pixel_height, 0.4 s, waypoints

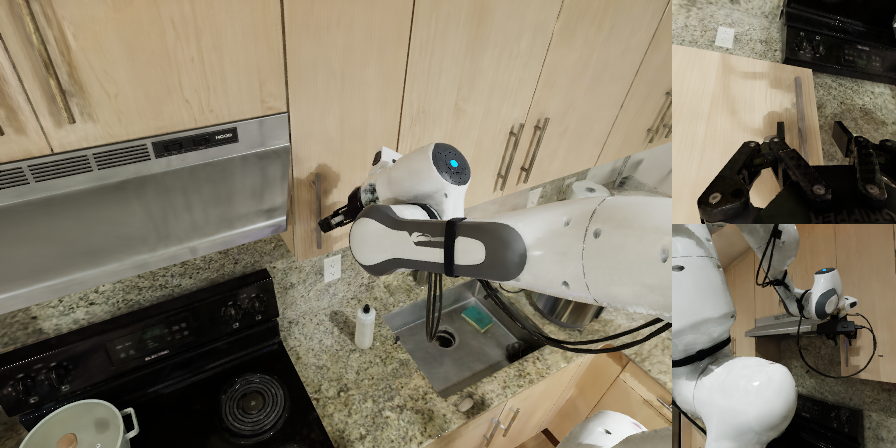R 4 531 696, -48 70 54, -75 0 -66, 56. Camera 1282, 1 61 79, 100 -1 0

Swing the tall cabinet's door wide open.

R334219751500500500501
